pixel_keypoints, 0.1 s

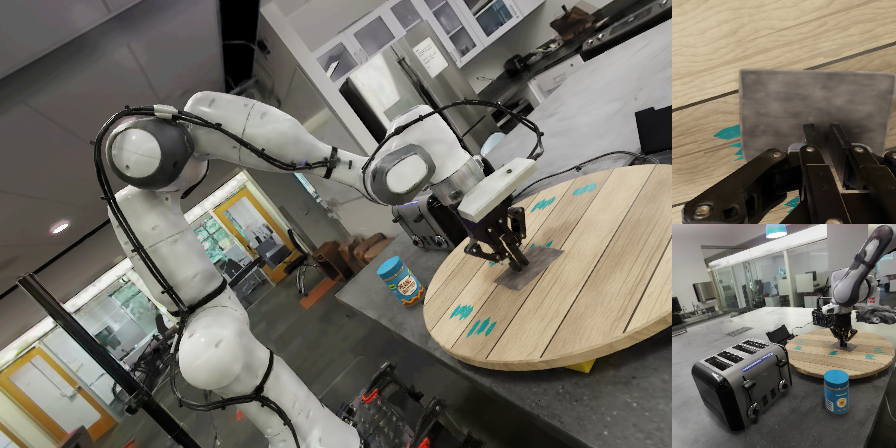R 339 71 650, 63 77 11, -76 64 -7, 15. Camera 432, -62 -77 -15

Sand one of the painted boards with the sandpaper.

R652469515694535514683550516
